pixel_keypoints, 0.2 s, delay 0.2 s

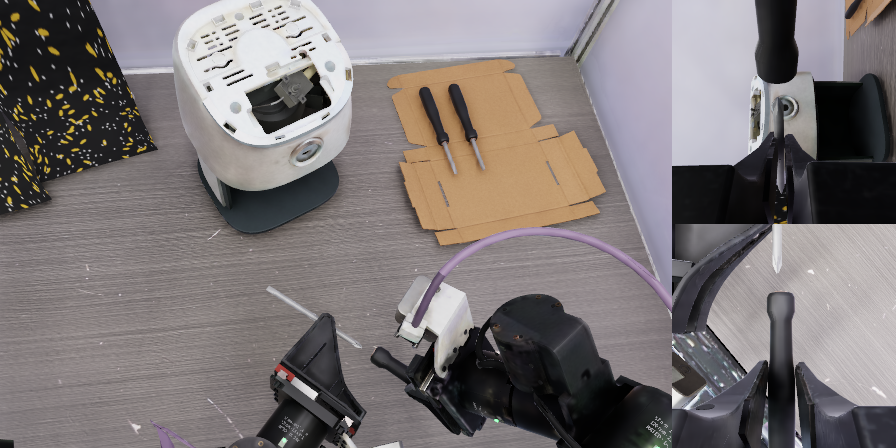R 87 162 665, -66 -5 75, 54 -72 43, 19. L -8 114 692, 58 -69 43, -8 48 87, 6. Camera 866, 7 -47 -88

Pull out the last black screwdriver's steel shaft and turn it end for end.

R682778500578743506587719494 L433794498501664495503656503
